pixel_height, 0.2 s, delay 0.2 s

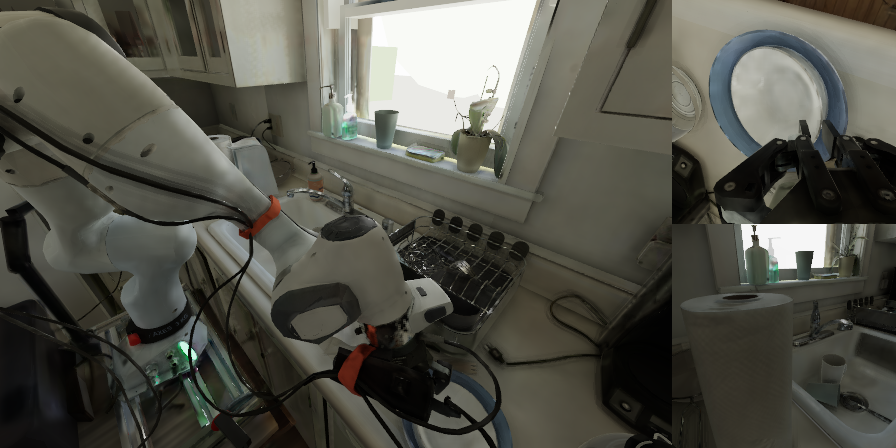R 143 494 236, 39 92 -11, -77 39 52, 17. Camera 576, -1 54 84, 100 1 0

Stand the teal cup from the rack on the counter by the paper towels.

R416374131496501501515
